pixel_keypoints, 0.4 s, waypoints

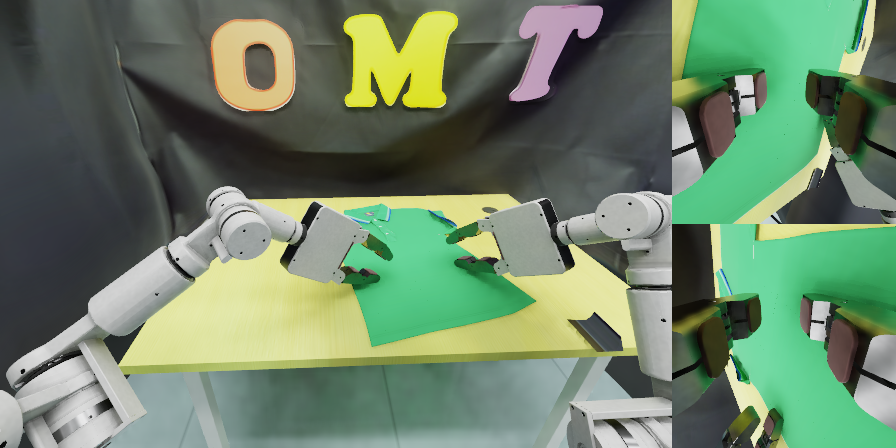R 340 77 898, -38 20 90, 29 95 -9, 57. L 113 112 837, 66 33 68, 51 -86 -8, 57. Base. Camera 533, 0 -88 -48

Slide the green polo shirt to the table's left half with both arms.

R629534491592521492603566492 L485548496525545495508586496
